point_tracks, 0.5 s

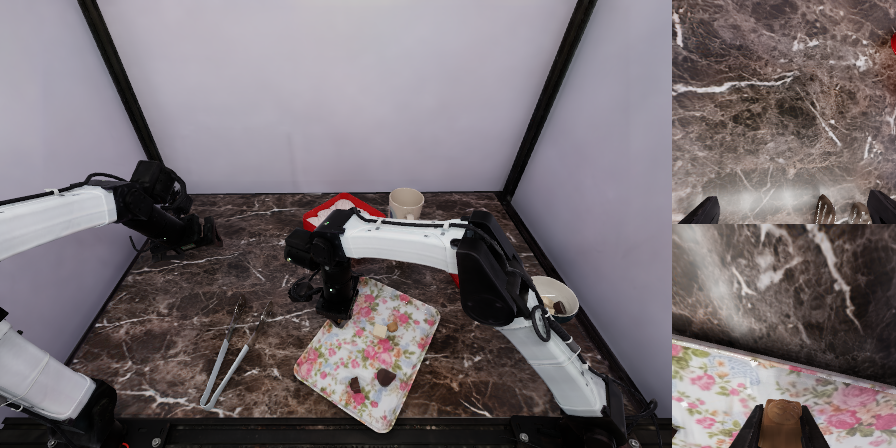R 9 205 699, 6 78 63, 29 -62 73, 24. L -313 56 738, 23 40 89, 95 -30 -11, 95. Camera 652, -1 -76 -65
0: (337.3, 282.0, 0.624)
1: (337.5, 327.1, 0.683)
2: (343.1, 310.4, 0.715)
10: (162.5, 227.7, 0.632)
11: (222.3, 240.9, 0.732)
12: (176.9, 255.4, 0.745)

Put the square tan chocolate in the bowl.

0: (405.9, 236.4, 0.634)
1: (396.8, 281.6, 0.701)
2: (402.4, 271.6, 0.722)
10: (162.5, 227.6, 0.632)
11: (222.4, 240.8, 0.732)
12: (177.0, 255.3, 0.745)
